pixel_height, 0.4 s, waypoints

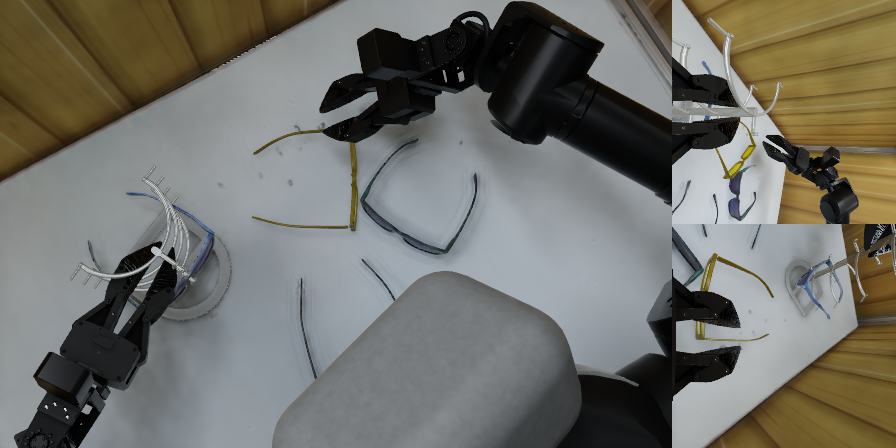R -10 1019 328, -70 71 -10, -15 -1 99, 25. L -210 922 128, 40 25 88, 90 6 -43, 12. Camera 1115, 0 98 18, 100 0 0

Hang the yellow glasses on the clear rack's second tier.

R339117076499504500501 L163254193500500500494
